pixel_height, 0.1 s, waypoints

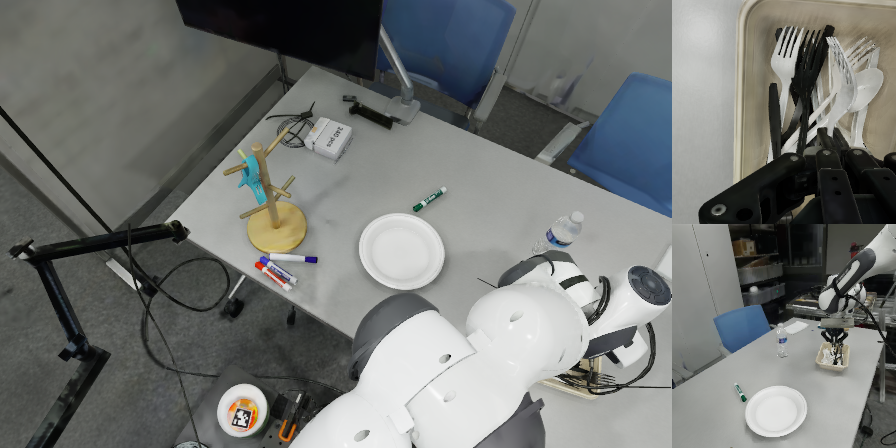R 478 977 253, -1 100 -1, 24 1 97, 5. Camera 1068, 0 87 50, 100 0 0

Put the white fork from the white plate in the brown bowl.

R551350058501510500496
